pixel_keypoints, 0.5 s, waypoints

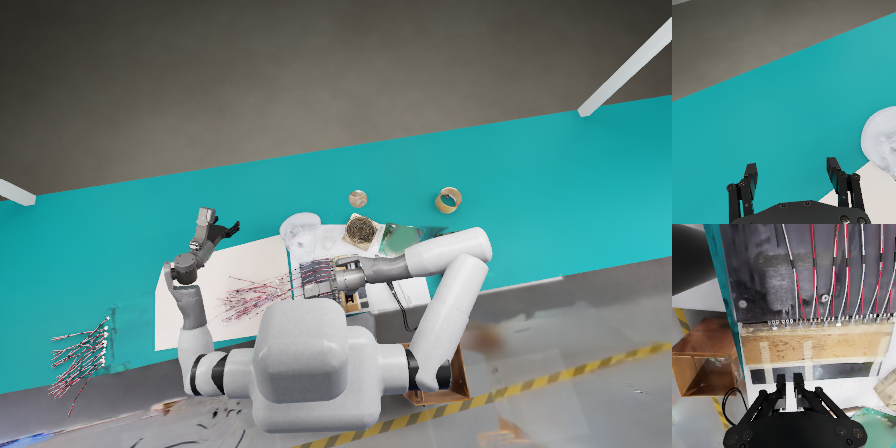R 39 236 1146, 0 33 94, -18 -93 33, 9. L -385 -8 1161, 19 -55 81, 97 23 -8, 72. Camera 1254, -1 -34 -94

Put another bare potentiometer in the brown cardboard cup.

R507604529507615528506607525
